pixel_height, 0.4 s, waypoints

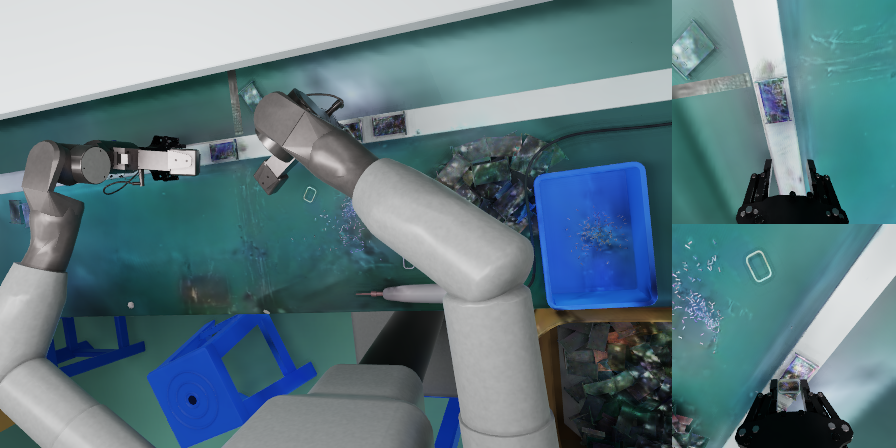R -271 854 61, -1 100 0, -62 -1 78, 28. L -630 830 19, 0 100 0, -6 0 -100, 46. Camera 895, -32 94 -12, 95 32 0

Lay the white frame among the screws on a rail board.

R345132030500501499511 L180159065500500500501
